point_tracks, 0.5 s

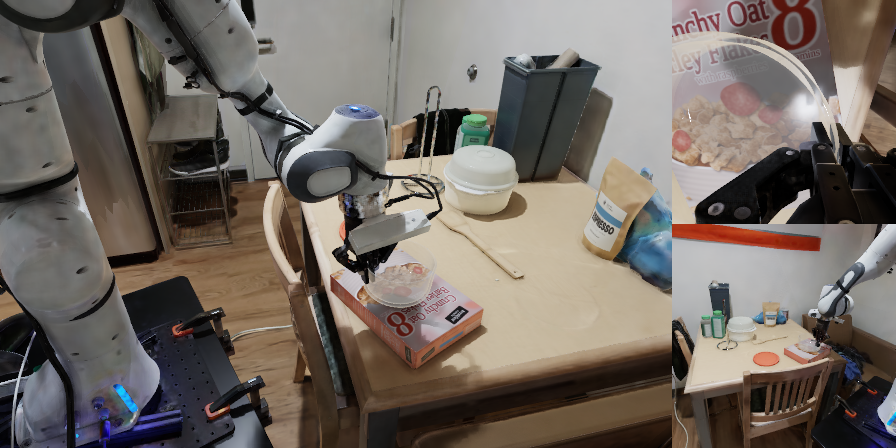R 64 103 875, 9 81 58, -92 29 -26, 9. Camera 688, 0 -83 -56
0: (364.6, 227.3, 0.806)
1: (374.5, 273.7, 0.879)
2: (361.5, 278.4, 0.872)

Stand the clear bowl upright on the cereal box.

0: (371.5, 230.7, 0.805)
1: (380.2, 276.4, 0.879)
2: (371.0, 279.8, 0.875)
